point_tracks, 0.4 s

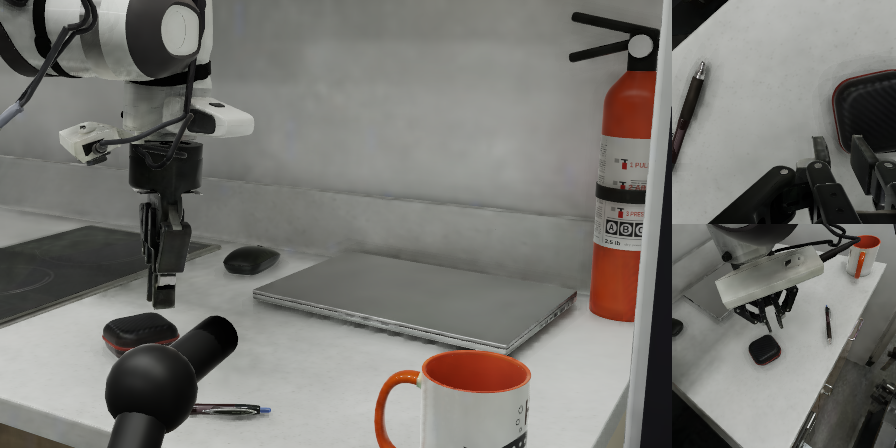R -187 73 893, -8 98 18, -40 -20 89, 19. Camera 350, 0 -97 -23
0: (165.1, 180.8, 0.871)
1: (164.5, 297.1, 0.875)
2: (156.6, 287.1, 0.910)

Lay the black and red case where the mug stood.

0: (141.5, 184.5, 0.896)
1: (160.9, 303.6, 0.882)
2: (130.7, 281.1, 0.962)
